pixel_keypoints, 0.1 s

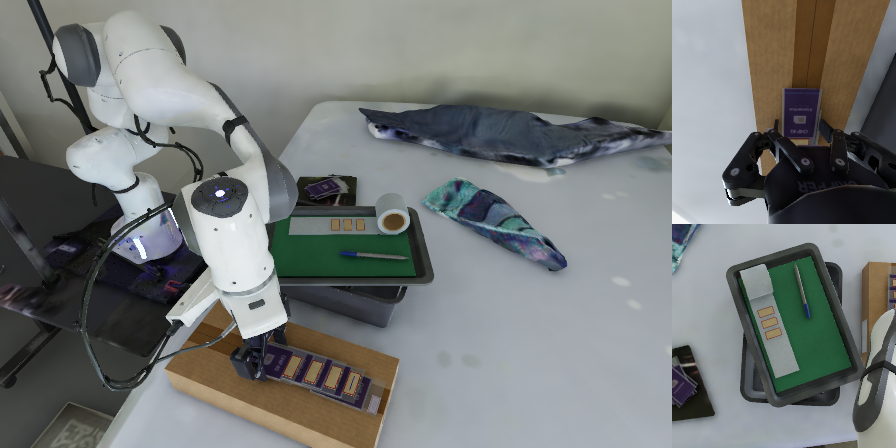R -113 235 685, 7 79 61, 35 -59 73, 70. Camera 714, 0 -77 -64

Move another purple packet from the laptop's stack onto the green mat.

R420617478421718484444657479
